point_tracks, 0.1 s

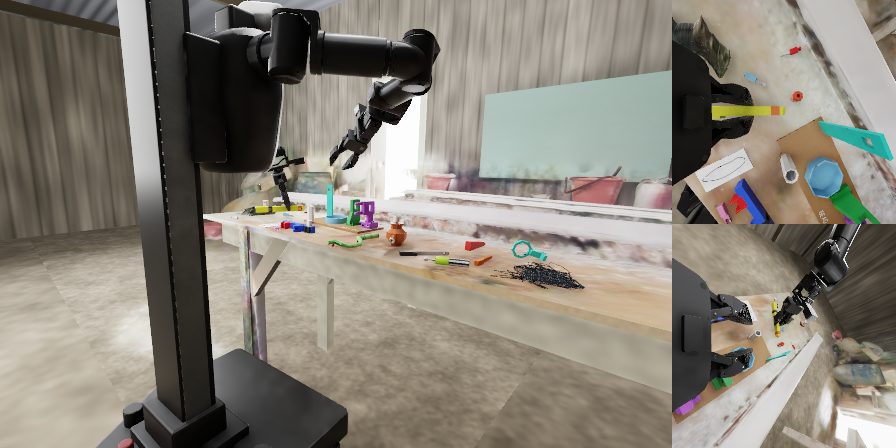R 5 -226 1320, -47 50 73, 88 25 40, 46. L -216 -73 1540, 25 94 24, 23 18 -96, 18. Camera 258, 0 -98 -18
0: (352.9, 145.2, 1.233)
1: (329.8, 163.2, 1.307)
2: (344.8, 168.6, 1.333)
10: (280.7, 182.4, 1.512)
11: (288.7, 208.5, 1.522)
12: (287.9, 207.4, 1.558)

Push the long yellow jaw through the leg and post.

0: (352.6, 145.8, 1.233)
1: (329.4, 163.7, 1.307)
2: (344.5, 169.1, 1.333)
10: (280.7, 182.3, 1.512)
11: (288.6, 208.3, 1.529)
12: (288.1, 207.6, 1.551)
